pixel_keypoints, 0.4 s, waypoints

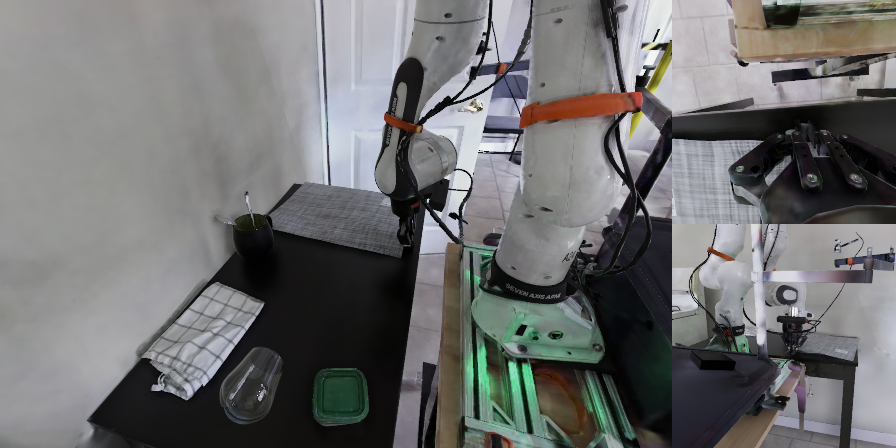R 202 61 891, 19 84 50, -37 54 -76, 16. Camera 572, -3 -83 -56

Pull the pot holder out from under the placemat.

R588446470612497435611504447
